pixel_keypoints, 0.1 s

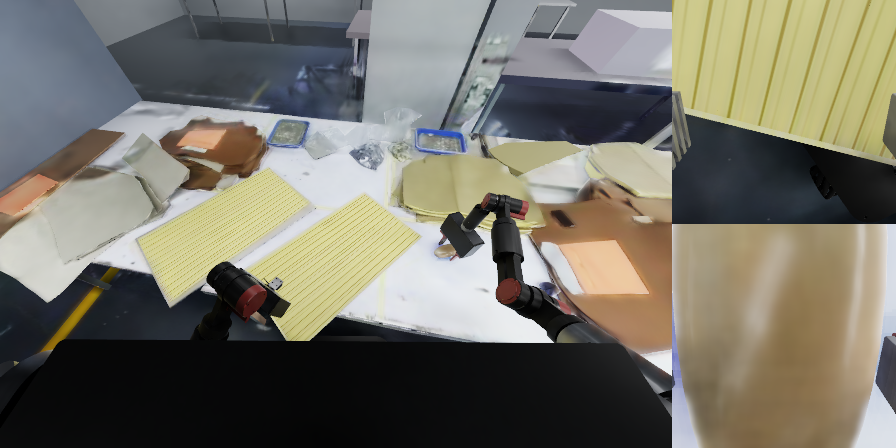R 446 105 868, 0 58 81, 29 78 -56, 70. L -182 231 658, 9 46 88, 83 45 -33, 68. Base. Camera 786, 0 -59 -81

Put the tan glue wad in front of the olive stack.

R624515497604523501618556493 L425602500 B500500500
